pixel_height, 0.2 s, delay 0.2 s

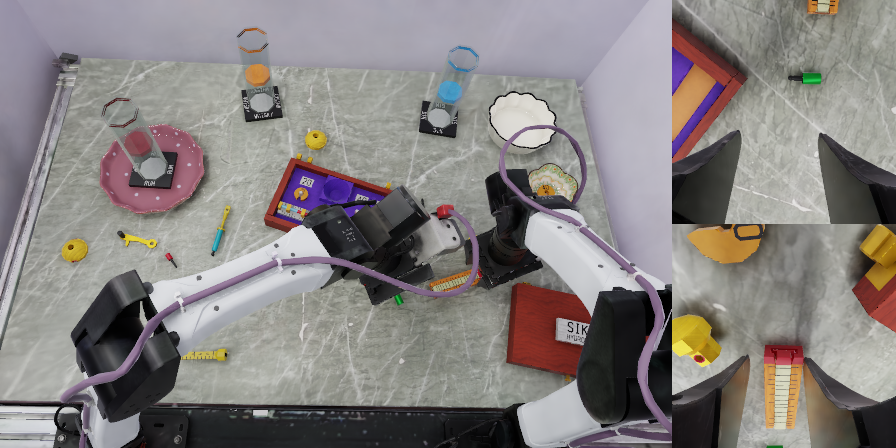R 302 829 274, 21 98 7, 35 -1 -94, 40. L 114 746 242, 49 85 18, 35 0 -94, 59. Camera 851, 4 92 40, 100 -5 0

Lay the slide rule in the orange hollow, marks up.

R482272023503503496499 L385271102500501500501
